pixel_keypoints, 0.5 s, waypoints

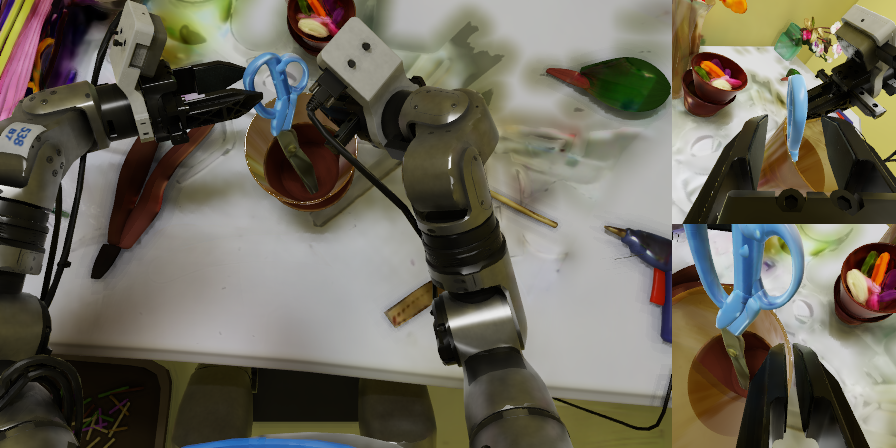R -7 -121 609, -63 -26 73, 60 -76 24, 6. L -86 -130 566, 93 -26 27, 37 66 -65, 40. Camera 704, 6 -13 -99

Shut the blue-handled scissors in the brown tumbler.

R579346500488333501499312499 L275331494416317492397264497
